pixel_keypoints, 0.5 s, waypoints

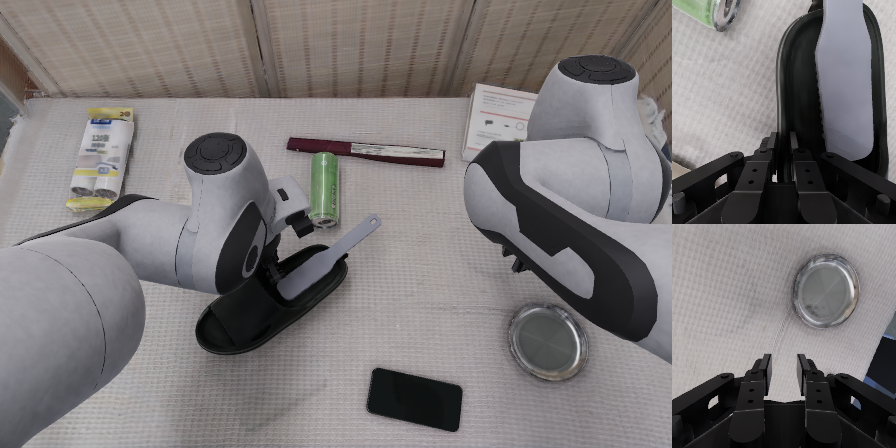R 274 47 717, 7 60 79, 30 75 -59, 24. L -113 71 810, 6 46 89, 48 76 -43, 10. Camera 861, -1 -40 -92

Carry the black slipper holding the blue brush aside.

R700471500670527502687565498 L277569481311619484310602480
